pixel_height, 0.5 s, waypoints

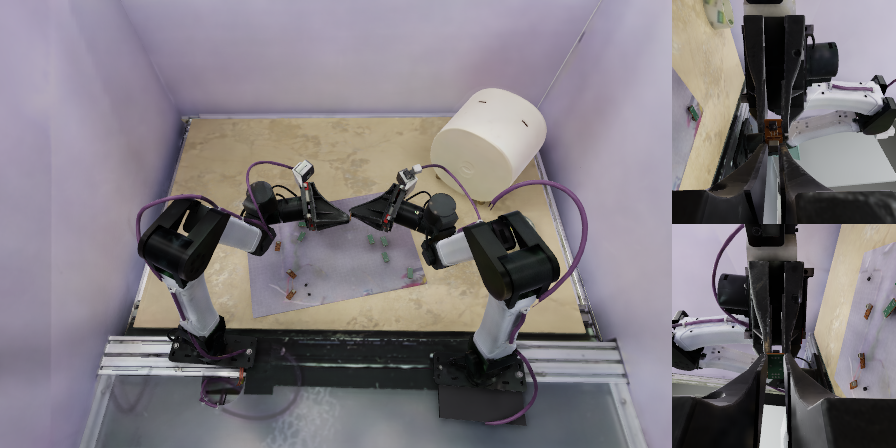R 27 742 448, -91 -4 41, 1 99 13, 12. L -5 744 434, 99 -2 14, 0 -99 -14, 7. Camera 915, -3 87 48, 100 3 0

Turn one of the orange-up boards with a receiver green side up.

R357210173500500500488 L343216169500500499521
